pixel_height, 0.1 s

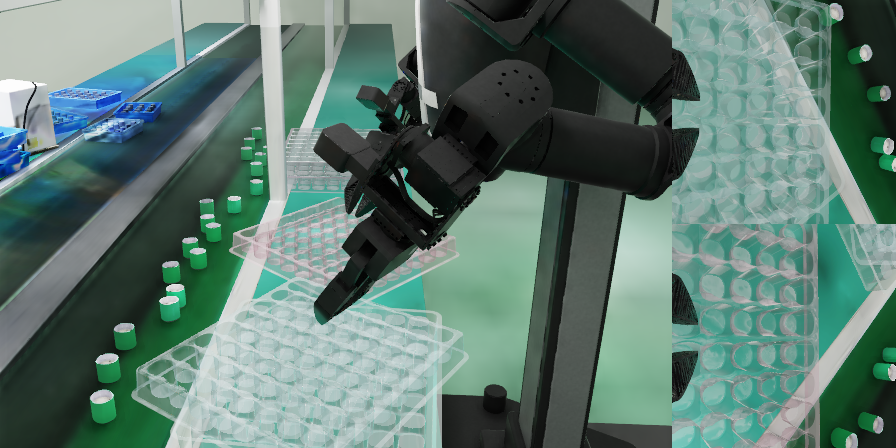R 37 499 1288, -46 76 -46, -70 0 71, 20. L -8 434 765, -45 83 32, 58 1 81, 20. Camera 582, 0 38 93, 100 0 0

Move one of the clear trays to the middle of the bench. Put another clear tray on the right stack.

R348217074501500499499 L324321130501501499499
